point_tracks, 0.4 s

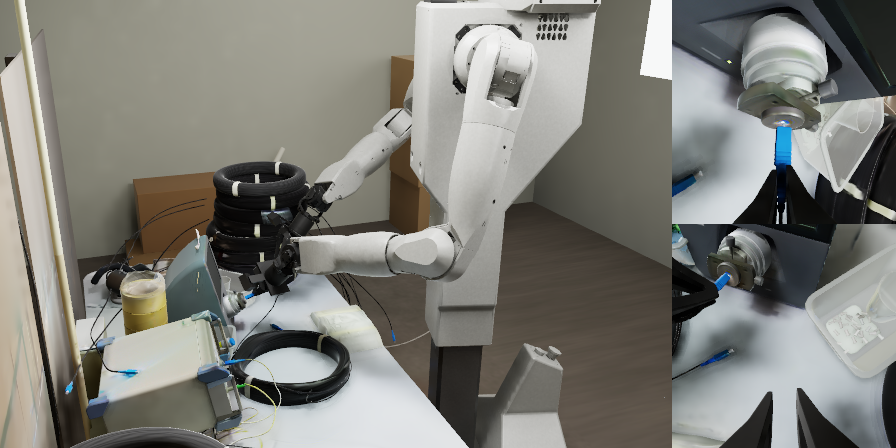R -167 99 1946, -57 82 -2, -47 -30 83, 15. L -221 192 1853, -57 53 63, -43 -84 31, 6. Base. Camera 935, 0 -94 -34
0: (302.4, 224.0, 1.949)
1: (281.6, 259.6, 1.931)
2: (276.9, 255.6, 1.960)
10: (279.3, 271.7, 1.778)
11: (255.3, 288.3, 1.857)
12: (258.9, 296.3, 1.849)
base: (0.000, 0.000, 0.000)

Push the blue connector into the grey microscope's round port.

0: (302.3, 224.0, 1.949)
1: (281.6, 259.6, 1.931)
2: (276.7, 255.4, 1.961)
10: (277.5, 272.9, 1.778)
11: (253.8, 290.4, 1.856)
12: (256.6, 296.6, 1.850)
base: (0.000, 0.000, 0.001)
